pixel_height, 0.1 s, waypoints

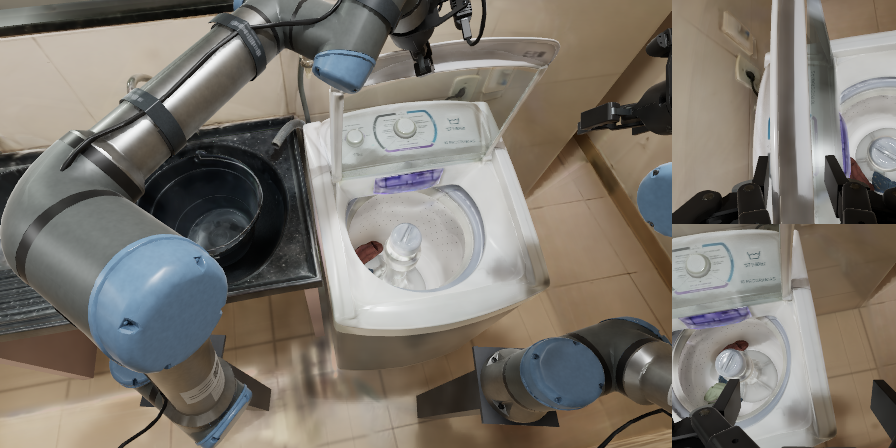R 462 490 456, 0 87 49, 100 1 -1, 88. L 172 481 635, 41 81 43, 15 41 -90, 40. Camera 925, -1 87 48, 100 1 0

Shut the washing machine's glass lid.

R606129435500500500501 L428061444502500500499
